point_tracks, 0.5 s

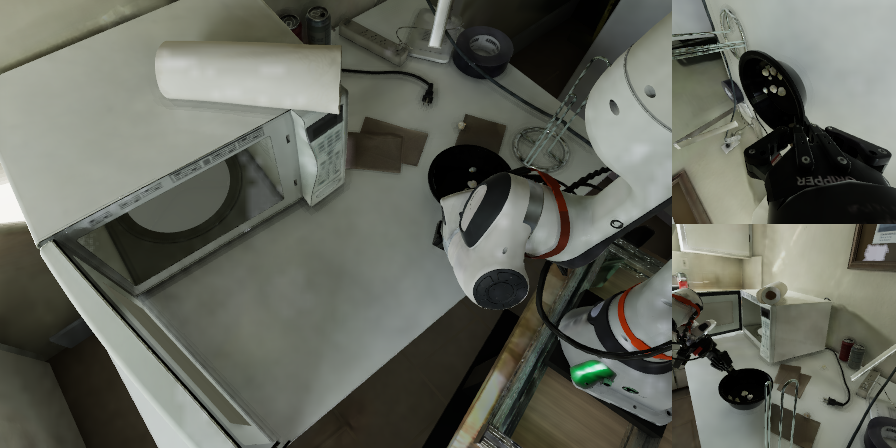R 231 -34 879, 6 -35 94, -47 82 33, 10. Camera 864, 0 -45 -89
0: (461.9, 228.6, 0.767)
1: (453.2, 201.5, 0.874)
2: (445.0, 213.5, 0.884)

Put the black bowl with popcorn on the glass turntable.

0: (430.3, 253.2, 0.736)
1: (417.9, 223.1, 0.845)
2: (413.2, 232.0, 0.851)
